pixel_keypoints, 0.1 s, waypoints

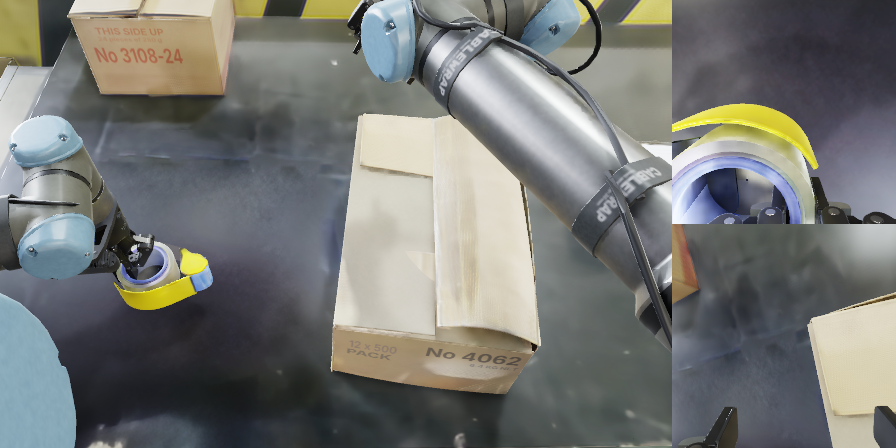R 72 -242 809, -29 29 91, 88 45 14, 87. L -350 81 890, 0 60 80, -99 8 -7, 18. Camera 855, 3 -59 -80

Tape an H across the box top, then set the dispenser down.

R581187500516237501577289500 L277489509299557507311554506
